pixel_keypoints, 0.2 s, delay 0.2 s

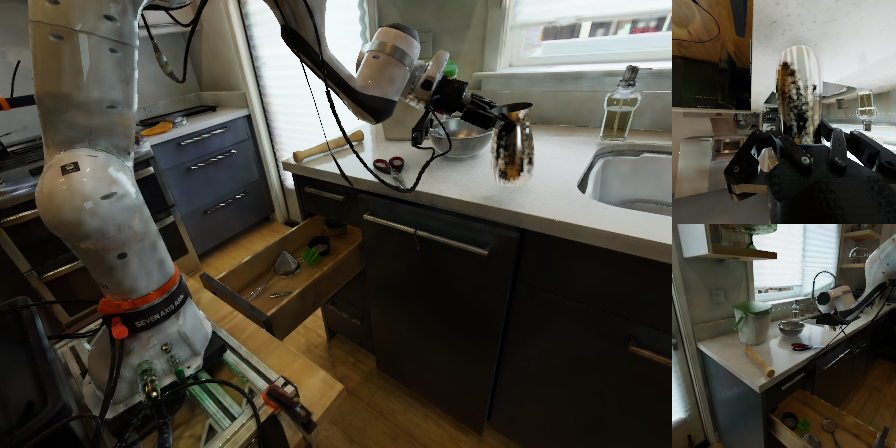R 363 -208 685, 88 45 -16, 40 -50 77, 69. Camera 368, -13 -85 -50

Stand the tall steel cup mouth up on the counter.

R619316499673357522672346477
